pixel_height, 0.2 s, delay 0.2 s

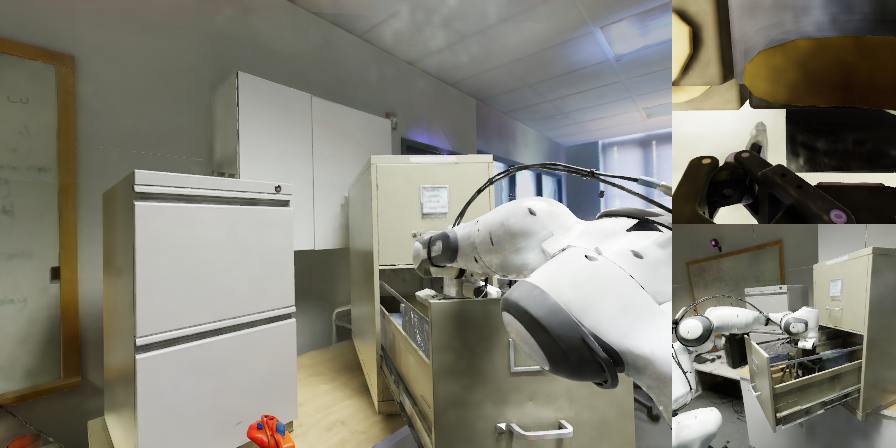R 300 343 823, -6 100 -3, -3 3 100, 84. Camera 555, 0 -2 100, 100 3 0

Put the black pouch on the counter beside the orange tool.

R461370195501499498500
